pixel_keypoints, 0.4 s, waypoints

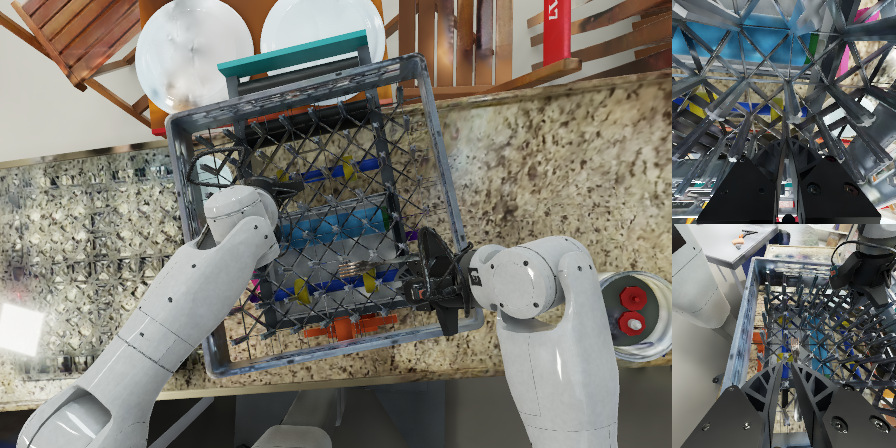R 106 92 786, -52 14 85, -22 -98 3, 11. L -126 -73 928, 0 -31 95, -95 28 9, 8. Camera 1101, -12 0 -99

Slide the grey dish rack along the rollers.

R624582500571601500566576500 L421452502425431502435426502
